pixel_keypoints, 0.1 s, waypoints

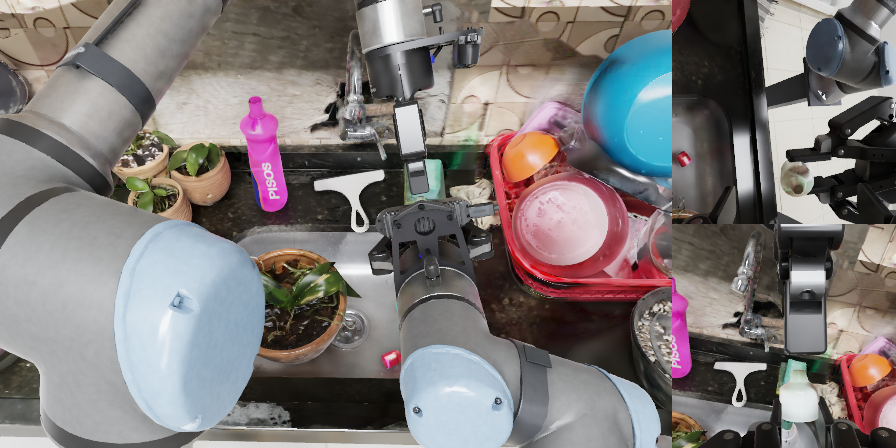R 110 -2 650, 8 -43 90, 97 -17 -17, 27. L 103 -44 648, 20 96 20, -13 23 -97, 88. Camera 948, -3 -63 -78

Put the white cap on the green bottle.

R596573500580501497596496504 L570330505588489505585463504
